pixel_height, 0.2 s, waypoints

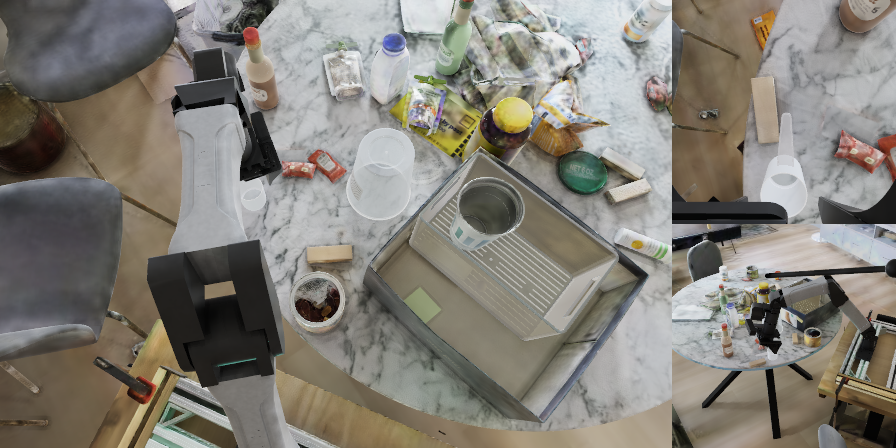R -143 686 322, -9 97 23, 93 0 36, 67. Camera 749, 0 94 35, 100 0 0

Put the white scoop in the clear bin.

R250190049501501500501
